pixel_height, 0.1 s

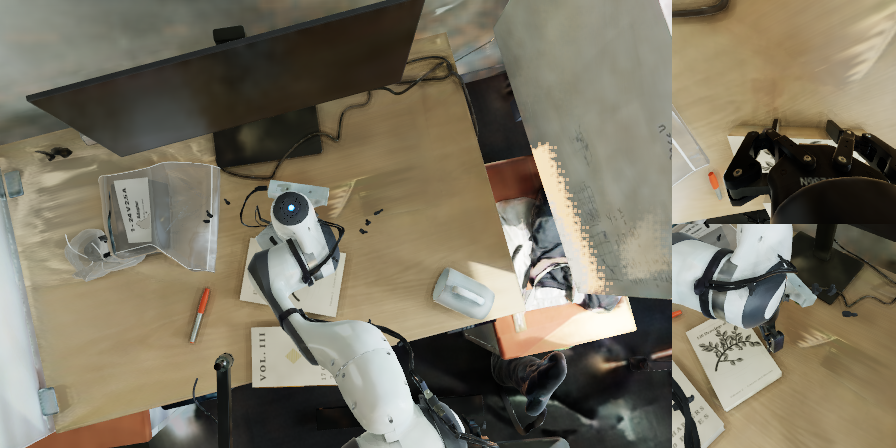R -98 1397 77, -2 99 -12, 99 0 -15, 84. Camera 1408, -1 100 9, 100 1 0

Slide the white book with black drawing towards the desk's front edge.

R299248013498489500501
